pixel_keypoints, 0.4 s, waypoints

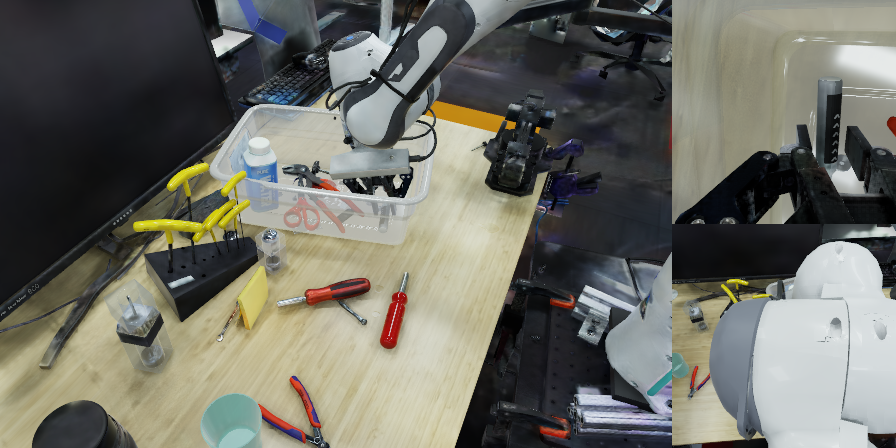R 97 -31 1021, 22 76 62, -96 4 29, 31. Camera 690, 0 -74 -67

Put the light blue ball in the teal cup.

R534353474558428482532435477
